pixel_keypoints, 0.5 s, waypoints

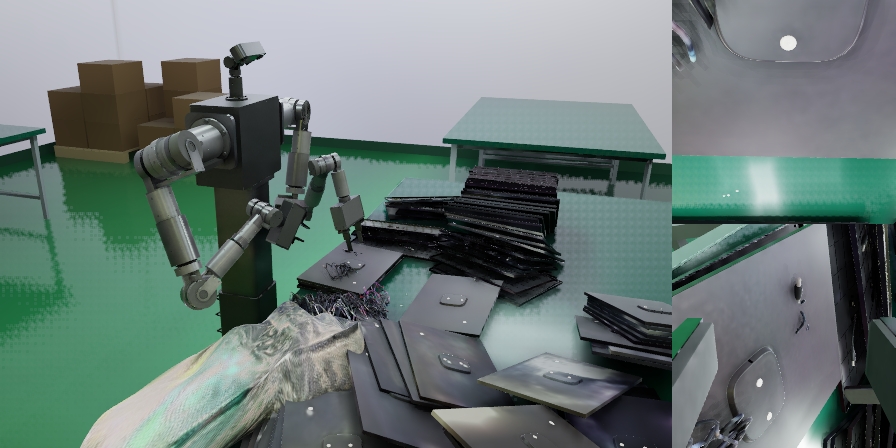R -112 33 2046, 45 27 85, 41 -91 7, 41. L 69 68 2089, 24 95 20, 46 -30 84, 80. Camera 905, 0 -94 -34

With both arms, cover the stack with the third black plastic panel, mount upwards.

R449502502464525502471505501 L511481502526521502514535502
